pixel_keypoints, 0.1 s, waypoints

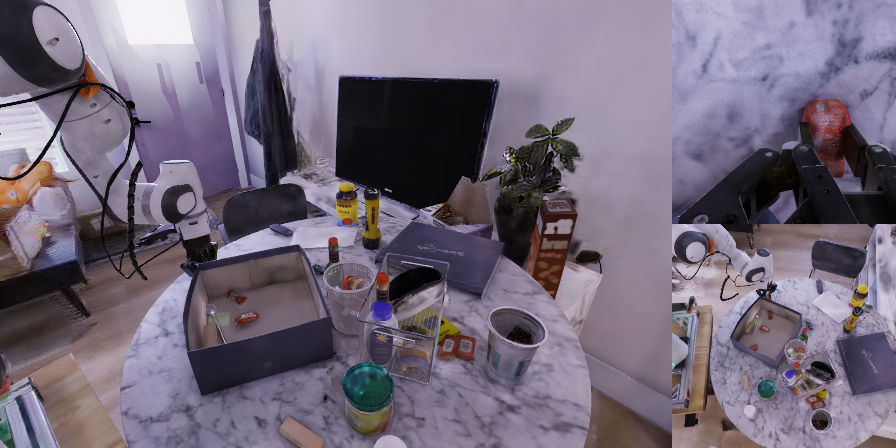R -376 158 952, 4 90 44, 26 -43 86, 28. Camera 571, -4 -89 -45

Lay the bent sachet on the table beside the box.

R362526498364590489378570507
